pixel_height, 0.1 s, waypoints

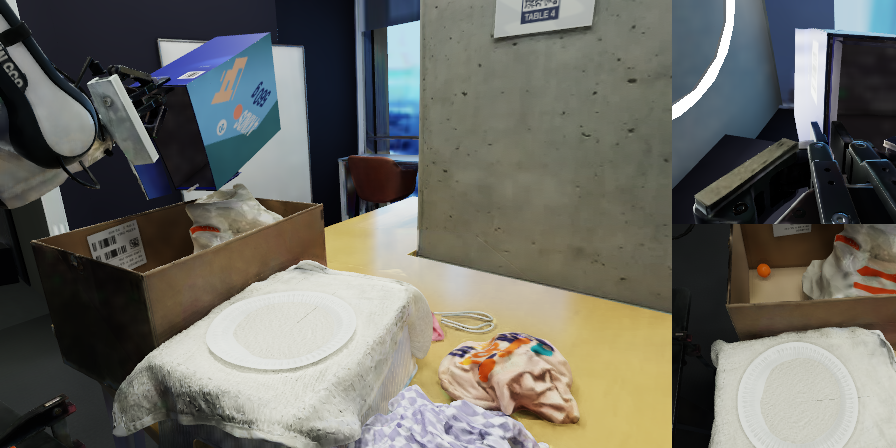R -316 -52 791, 43 -40 81, 15 92 37, 11. Camera 481, -1 27 96, 100 4 0

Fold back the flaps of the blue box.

R152093521499495501489
